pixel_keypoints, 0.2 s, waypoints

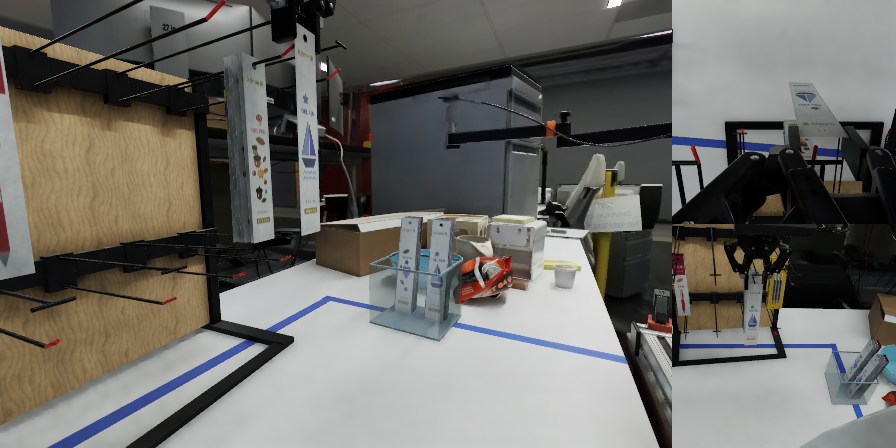R -35 -170 305, 3 99 12, -46 12 -88, 33. Camera 267, -2 -99 -13

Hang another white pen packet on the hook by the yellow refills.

R444086525457231484444219579
